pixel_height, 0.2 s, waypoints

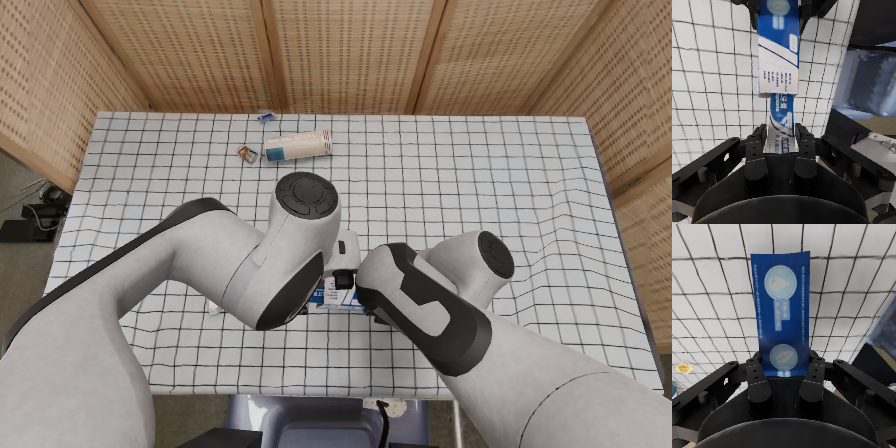R 78 763 137, -42 91 -1, 1 -1 -100, 50. L -68 681 134, -12 98 -13, 8 -12 -99, 40. Camera 857, 1 93 36, 100 -1 0

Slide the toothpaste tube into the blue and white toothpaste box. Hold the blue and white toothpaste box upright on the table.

R371296094500500500460 L309288165500498500460
